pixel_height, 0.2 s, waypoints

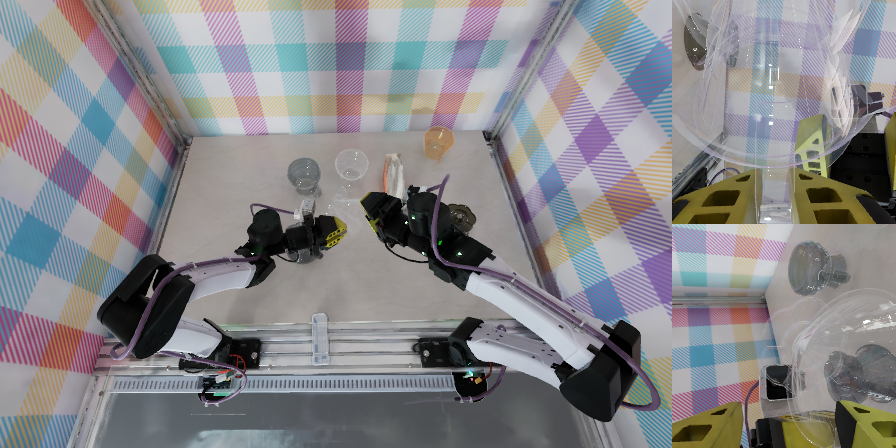R 64 602 384, -62 39 68, 35 92 -20, 46. L 7 657 364, 96 6 26, 3 -99 13, 13. Camera 854, -1 87 50, 100 1 0

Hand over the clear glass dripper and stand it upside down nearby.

R389218235503503480501 L346230180503494512487
